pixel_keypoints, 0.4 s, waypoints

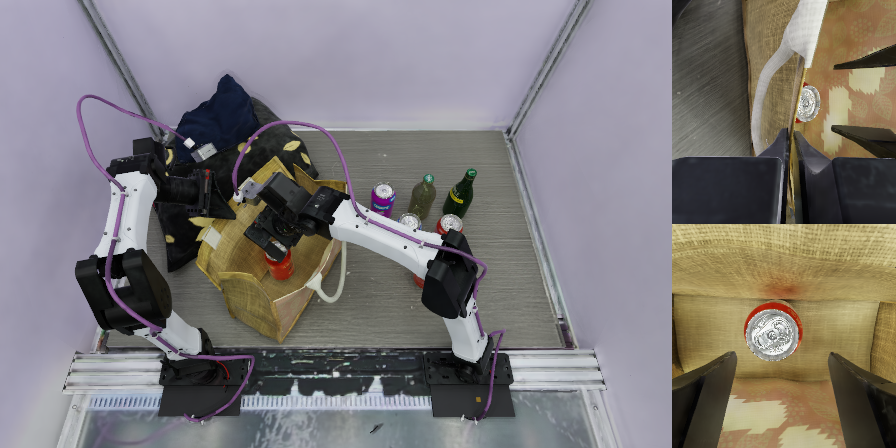R -131 34 910, -53 15 83, 47 -77 44, 78. L -242 -26 901, 75 7 66, 66 4 -75, 4. Camera 971, 0 -51 -86

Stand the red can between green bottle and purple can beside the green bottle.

R464516501429555496451502502 L342476500396483503394483497
